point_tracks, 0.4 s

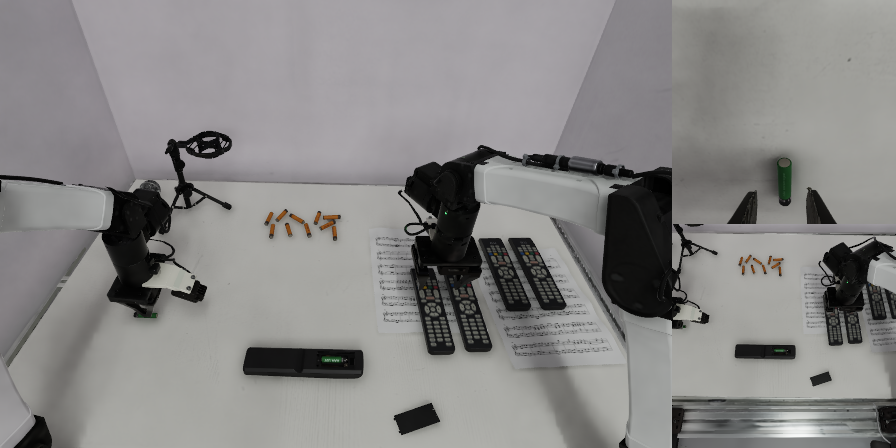R 188 108 765, -1 73 68, -100 1 -2, 62. L -350 151 783, -9 71 69, -5 69 -72, 32. Camera 670, 2 -76 -65
0: (451.6, 236.3, 0.683)
1: (460.9, 282.6, 0.766)
2: (416.5, 283.3, 0.764)
10: (133.4, 262.8, 0.700)
11: (143.9, 316.2, 0.764)
12: (154.2, 293.2, 0.802)

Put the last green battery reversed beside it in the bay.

0: (451.6, 236.4, 0.683)
1: (460.8, 282.8, 0.766)
2: (416.6, 283.4, 0.764)
10: (137.3, 266.9, 0.713)
11: (145.8, 320.2, 0.775)
12: (156.1, 297.7, 0.813)
